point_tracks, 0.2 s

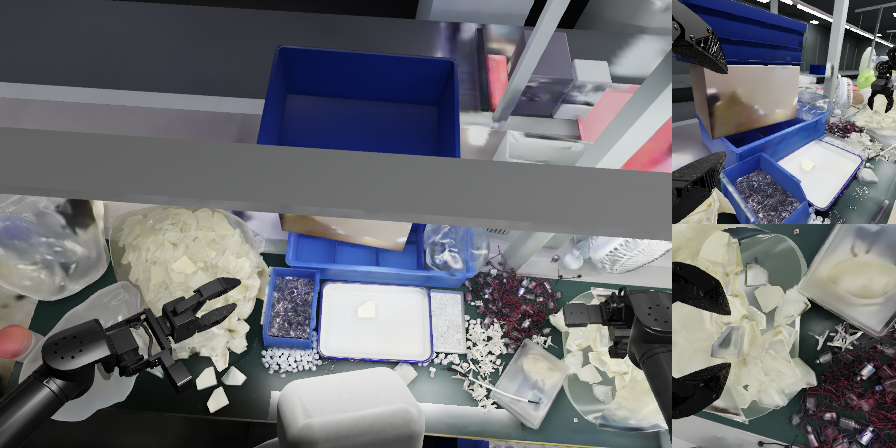R 668 278 1173, 26 45 86, 6 -89 45, 60. L -202 145 1022, 78 -33 53, -25 62 74, 92. Camera 1265, 1 -44 -90
0: (620.9, 324.2, 1.071)
1: (611.9, 354.0, 1.155)
2: (605.5, 321.3, 1.191)
10: (188.2, 316.2, 0.959)
11: (238.8, 304.9, 1.064)
12: (244.0, 277.7, 0.981)

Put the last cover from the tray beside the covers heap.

0: (623.6, 322.2, 1.060)
1: (614.1, 352.3, 1.145)
2: (607.7, 319.0, 1.181)
10: (188.2, 316.1, 0.959)
11: (238.8, 305.0, 1.064)
12: (244.0, 277.7, 0.981)
